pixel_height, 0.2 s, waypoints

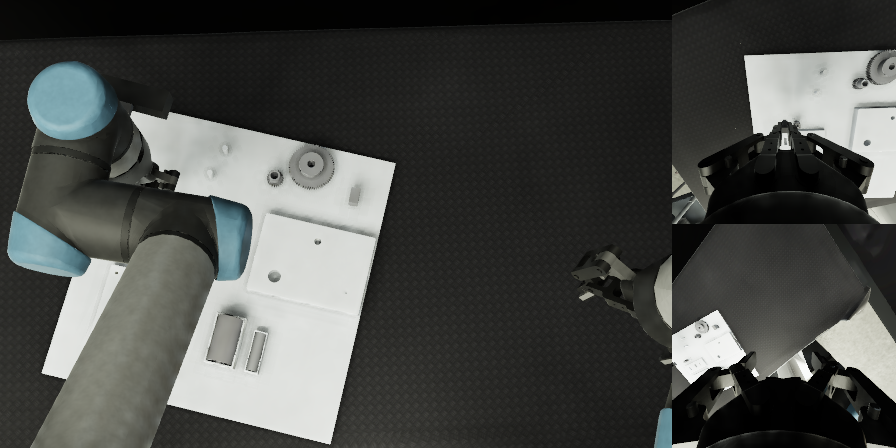R 274 781 98, -2 100 -1, 77 1 -64, 85. L -248 1017 300, 0 100 0, 96 0 -27, 9. Camera 1099, 0 97 24, 100 0 0

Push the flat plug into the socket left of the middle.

L132233060500496500491
